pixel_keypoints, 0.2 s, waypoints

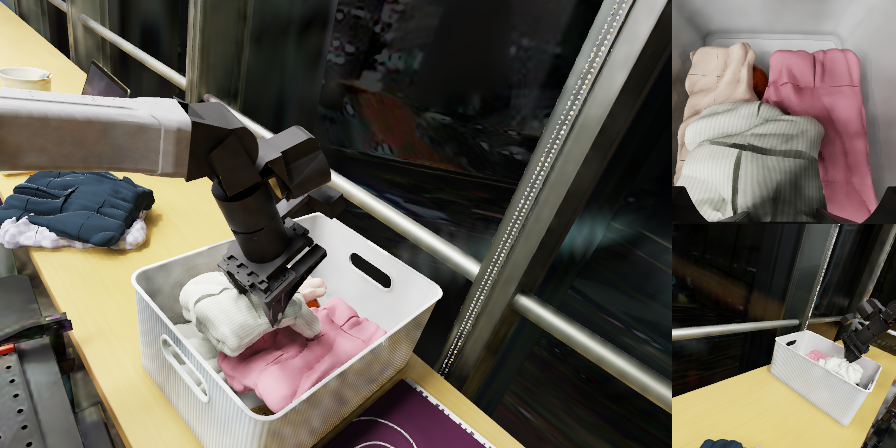R -100 111 568, 16 66 74, 72 43 -54, 48. Camera 551, 21 -85 -48

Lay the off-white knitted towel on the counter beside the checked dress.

R392544499417620478429635518
